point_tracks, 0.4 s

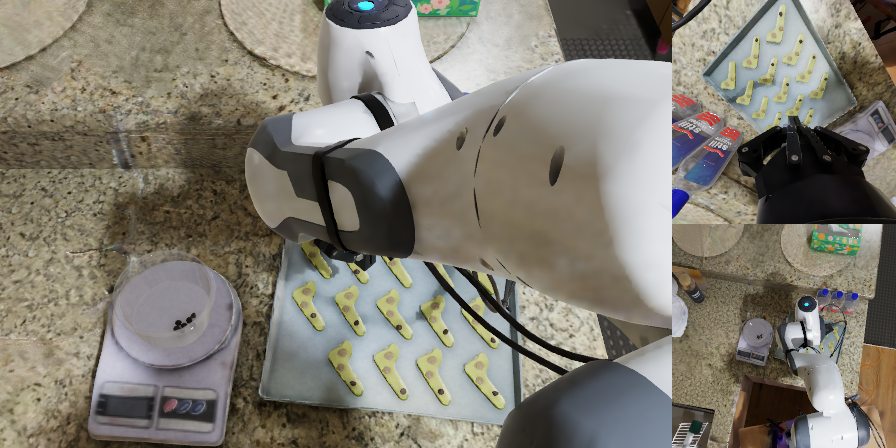R 32 37 855, 3 60 80, -73 56 -39, 5. Camera 812, 2 -60 -80
0: (363.5, 189.6, 0.759)
1: (371.2, 249.5, 0.860)
2: (356.0, 261.8, 0.850)

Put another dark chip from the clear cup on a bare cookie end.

0: (497.7, 180.7, 0.791)
1: (484.6, 241.4, 0.891)
2: (471.6, 248.6, 0.884)
